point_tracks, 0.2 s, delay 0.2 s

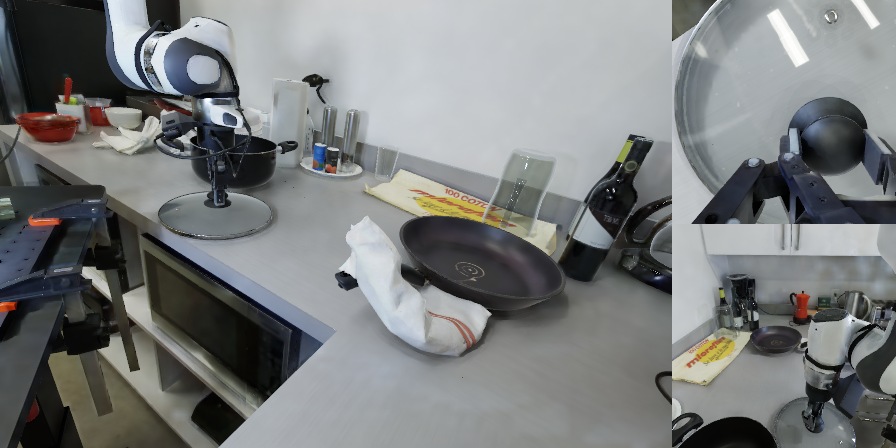R -268 -63 754, -13 89 43, -41 -44 79, 47. Camera 352, 13 -89 -43
0: (216.8, 143.8, 0.702)
1: (220.4, 202.2, 0.728)
2: (216.6, 191.0, 0.781)

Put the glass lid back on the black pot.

0: (216.4, 128.1, 0.688)
1: (218.2, 185.0, 0.728)
2: (216.7, 180.9, 0.750)
